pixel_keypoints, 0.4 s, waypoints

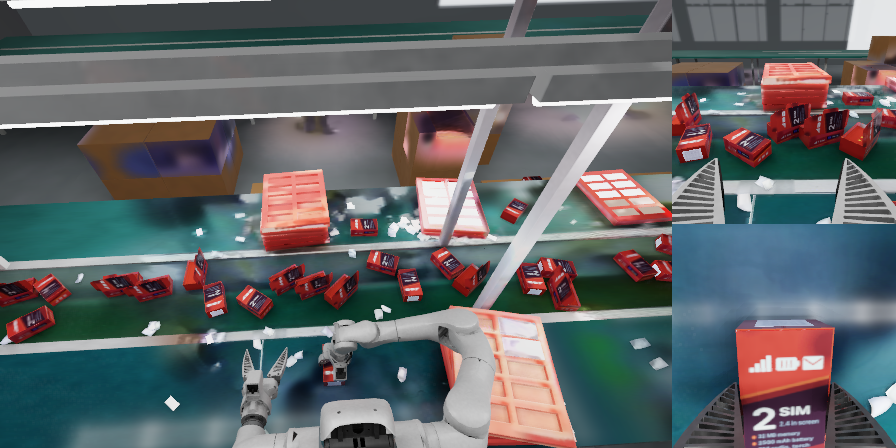R -10 533 1259, -11 57 81, -99 -3 -12, 91. L -232 430 1099, -4 -44 90, 100 -4 2, 119. Camera 1324, -2 -68 -73

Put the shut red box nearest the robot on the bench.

R500694503506704501488705505
